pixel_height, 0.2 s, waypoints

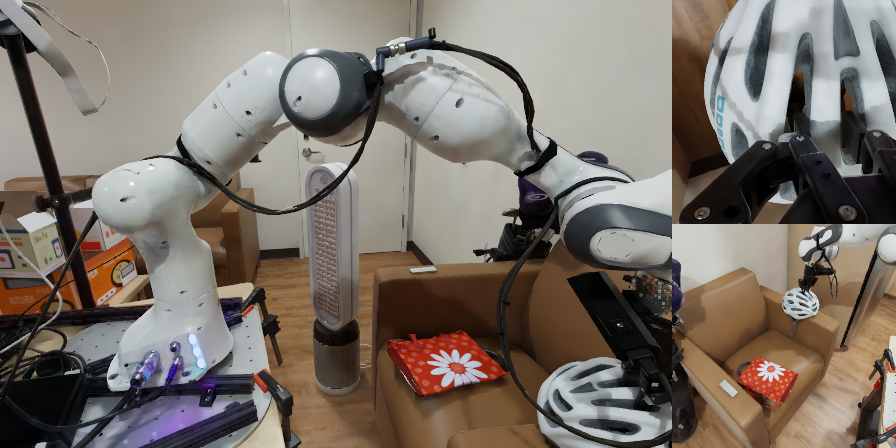R 437 400 384, 8 99 13, 15 -14 98, 29. Camera 523, -1 31 95, 100 3 0

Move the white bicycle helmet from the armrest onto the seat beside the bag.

R637396118500500500499
